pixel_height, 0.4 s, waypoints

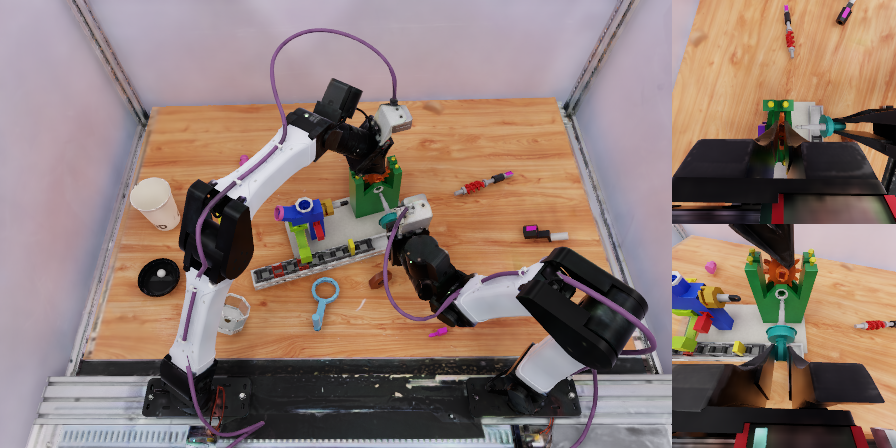R 89 859 496, -28 25 93, 96 0 29, 17. L 64 796 615, 73 65 21, 28 -1 -96, 8. Camera 955, -3 86 51, 100 4 0

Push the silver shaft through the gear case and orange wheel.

R395230097500499501483 L381166155500500502492
